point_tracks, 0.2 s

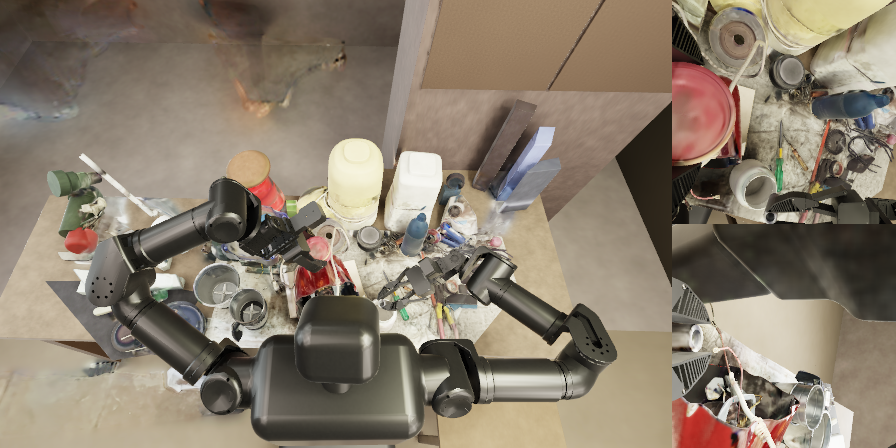R 137 223 1048, -81 53 24, -40 -80 44, 24. L -49 74 990, 48 23 85, 40 80 -44, 77. Camera 1229, 0 -49 -87
0: (420.6, 281.4, 1.020)
1: (387.7, 309.3, 1.039)
2: (380.7, 295.6, 1.058)
10: (292.0, 243.4, 0.889)
11: (324.9, 267.0, 0.969)
12: (311.3, 236.7, 1.012)

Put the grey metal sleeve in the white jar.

0: (419.8, 283.7, 1.034)
1: (386.3, 309.2, 1.055)
2: (381.4, 299.7, 1.069)
10: (292.0, 243.4, 0.889)
11: (323.6, 264.1, 0.973)
12: (312.4, 239.4, 1.008)
